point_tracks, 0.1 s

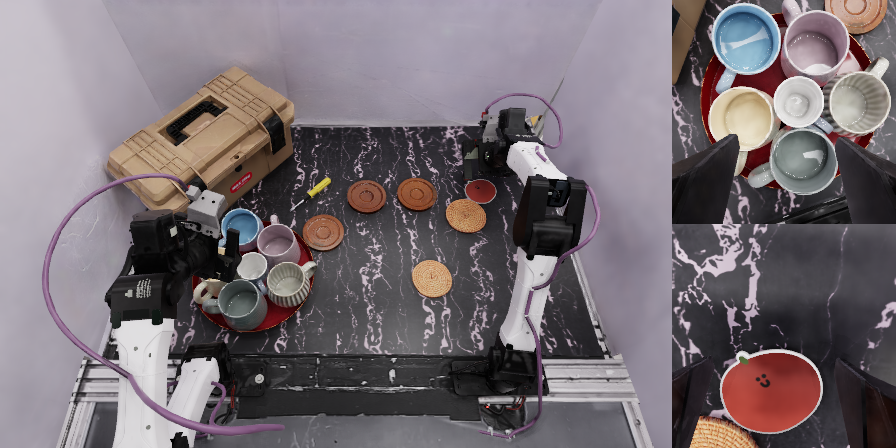R 407 -142 1142, -2 -5 100, 100 -7 2, 91. L -228 54 808, 28 -31 91, 94 28 -19, 70. Camera 947, -2 -52 -86
0: (499.6, 169.5, 1.022)
1: (461.7, 174.5, 1.141)
2: (501.0, 171.9, 1.143)
10: (183.4, 277.5, 0.699)
11: (241.4, 257.9, 0.799)
12: (201.0, 244.7, 0.816)

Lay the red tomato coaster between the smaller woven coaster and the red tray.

0: (497.6, 173.0, 1.030)
1: (460.3, 177.8, 1.149)
2: (499.6, 175.3, 1.150)
10: (183.3, 277.4, 0.699)
11: (241.4, 257.9, 0.799)
12: (201.0, 244.7, 0.817)
